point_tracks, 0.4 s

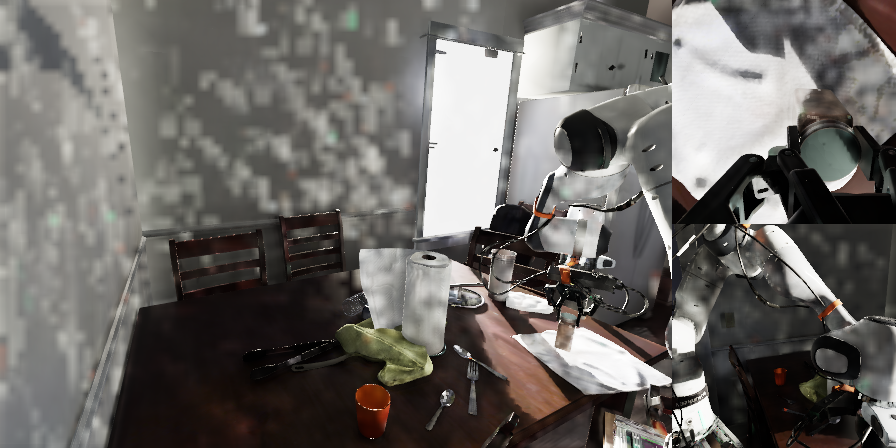R 687 284 967, 0 98 21, -76 -13 63, 44. Camera 604, 1 -97 -23
0: (574.3, 281.9, 0.942)
1: (581.5, 323.5, 0.947)
2: (555.3, 316.7, 0.987)

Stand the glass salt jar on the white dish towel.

0: (572.3, 285.4, 0.955)
1: (570.2, 324.0, 0.974)
2: (560.6, 321.3, 0.989)
